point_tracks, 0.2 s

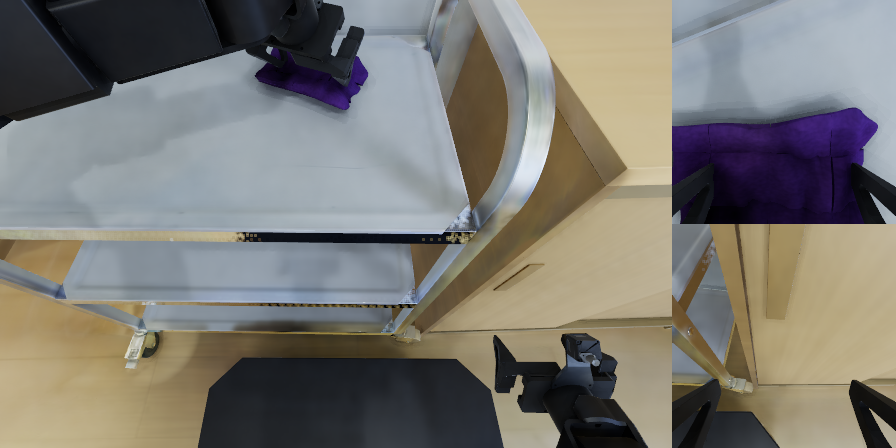R 308 188 470, 8 -44 90, 99 -6 -12, 99. L -32 -229 443, 18 11 98, 91 35 -21, 100. Base. Camera 289, 0 -51 -86
0: (581.3, 421.6, 0.363)
1: (491.8, 343.7, 0.478)
2: (572.9, 342.7, 0.463)
10: (286.8, 1.5, 0.326)
11: (351.9, 79.5, 0.431)
12: (279.1, 60.1, 0.456)
base: (0.000, 0.000, 0.000)

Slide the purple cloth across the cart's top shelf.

0: (581.2, 421.6, 0.363)
1: (491.7, 343.8, 0.478)
2: (572.6, 342.7, 0.463)
10: (312.2, -1.8, 0.330)
11: (371.0, 76.3, 0.434)
12: (298.9, 56.7, 0.461)
